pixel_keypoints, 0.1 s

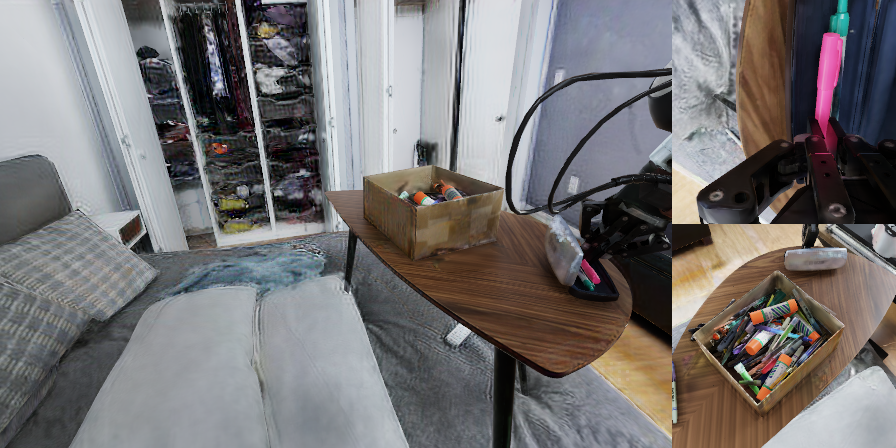R 418 54 552, -27 72 64, -86 -48 17, 10. Camera 315, -4 -92 -40

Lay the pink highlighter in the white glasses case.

R811467500761558498735538502
